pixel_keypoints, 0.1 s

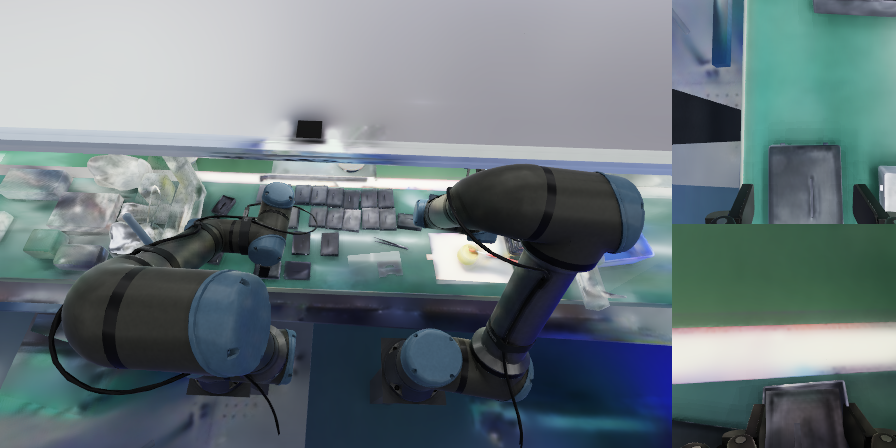R 440 -99 1198, 15 1 99, 99 4 -15, 54. L -213 122 1062, -27 61 75, 3 -77 64, 69. Camera 1023, 1 -49 -87

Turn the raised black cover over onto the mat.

R640448485621453486641454487 L435522488432541486427574491
